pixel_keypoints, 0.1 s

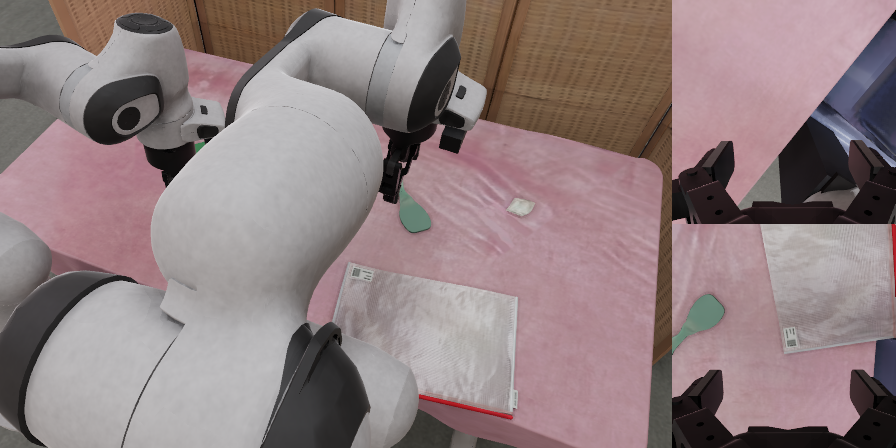R 98 -73 836, 0 56 83, -40 76 -52, 85. L -263 -34 946, -6 68 73, 26 72 -64, 77. Camera 943, 0 -60 -80

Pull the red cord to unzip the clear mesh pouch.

R574343500 L350414499365526497353464499
